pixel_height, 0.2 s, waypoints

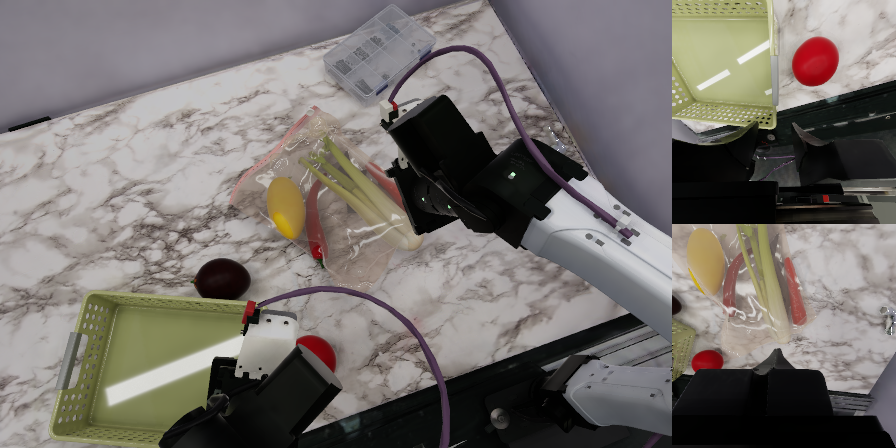R 106 579 220, -22 88 41, 90 2 44, 0. L -111 601 -51, -12 95 28, 99 15 -8, 55. Camera 743, -1 95 33, 100 1 0

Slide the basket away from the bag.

R414208171500501498500 L255414128498502501500
